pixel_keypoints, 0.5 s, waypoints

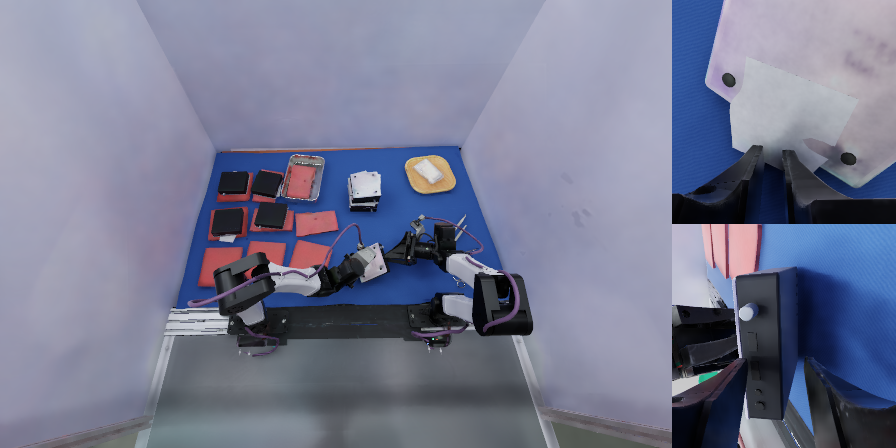R 188 114 935, -87 -7 48, 42 38 82, 39. L 66 169 967, 49 -18 85, 72 64 -27, 12. Camera 955, 0 -47 -88

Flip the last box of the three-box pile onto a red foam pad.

R586561505551547474552558492 L503586495523573491515561495
